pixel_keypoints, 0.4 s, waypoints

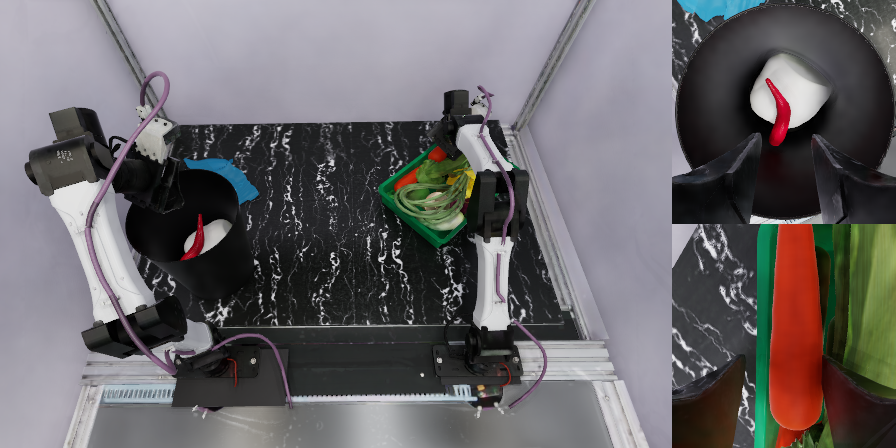R 322 -234 1134, 25 -13 96, 69 72 -8, 59. L -324 -57 742, 31 -8 95, 88 39 -26, 42. Camera 936, -2 -52 -86

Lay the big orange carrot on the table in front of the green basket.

R607380502598373502615397502 L284458500349467499323447501
